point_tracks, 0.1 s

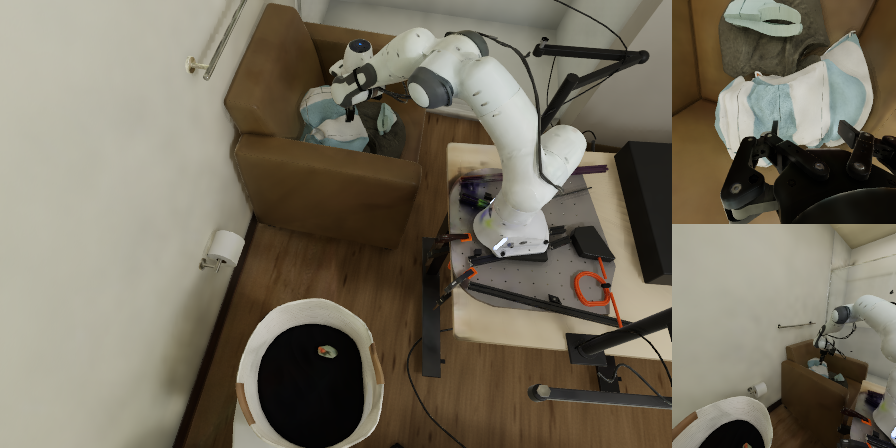R 43 -432 1656, -8 36 93, 6 93 -36, 89. Camera 1191, 0 -46 -89
0: (350.7, 91.6, 1.545)
1: (346.3, 100.0, 1.676)
2: (348.1, 123.7, 1.637)

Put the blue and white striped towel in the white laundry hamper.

0: (348.4, 97.4, 1.580)
1: (344.0, 105.1, 1.711)
2: (345.7, 128.5, 1.672)
